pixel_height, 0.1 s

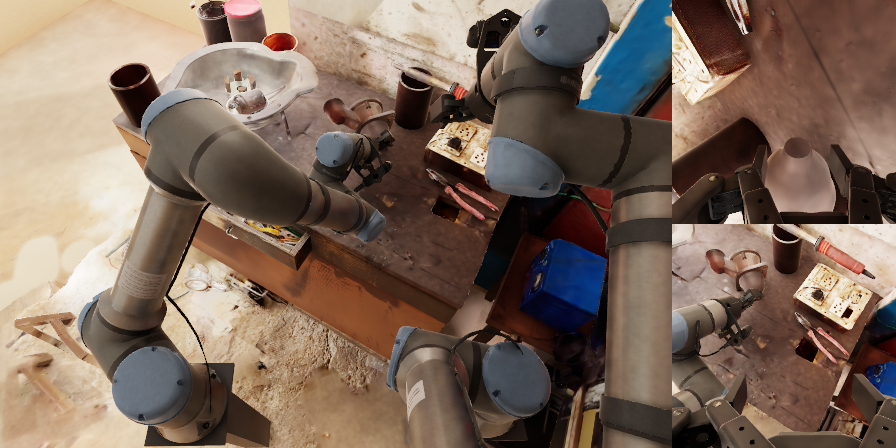R 224 495 512, 2 87 49, 100 -2 0, 88. L 122 862 787, 45 67 59, -72 67 -21, 54. Camera 929, -1 85 53, 100 1 0

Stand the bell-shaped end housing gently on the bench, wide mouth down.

L384150053500500500501
